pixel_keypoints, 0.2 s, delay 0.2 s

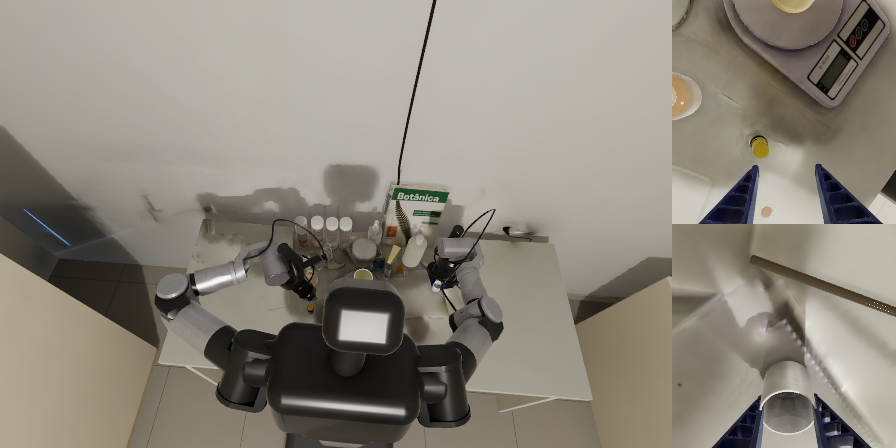R 392 239 1473, -1 52 86, 86 44 -25, 33. L -80 238 1296, 39 44 81, 57 57 -59, 41. Camera 1408, 1 -52 -86

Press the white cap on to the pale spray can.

R608573500598590497603594503 L450573464487590426480570446
